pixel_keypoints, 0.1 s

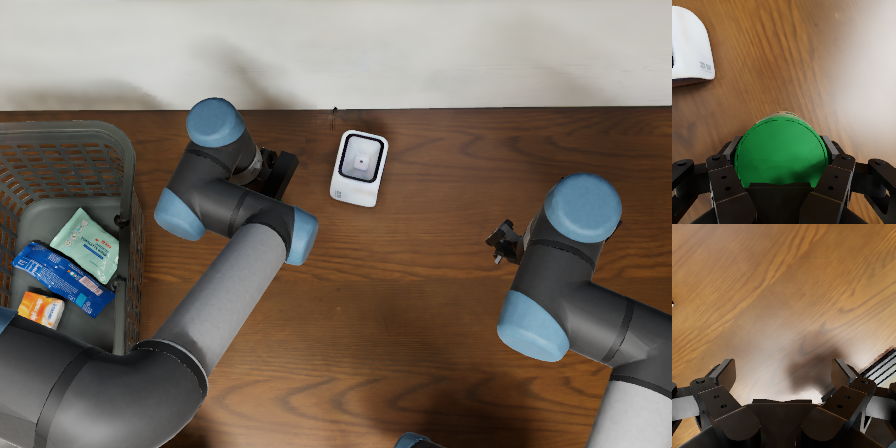R 267 76 1098, 2 33 94, 75 62 -23, 85. L -123 -30 1365, 17 39 90, -40 86 -30, 64. Camera 1412, 0 -32 -95

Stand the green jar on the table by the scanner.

R710543500 L421443543430512541446462537
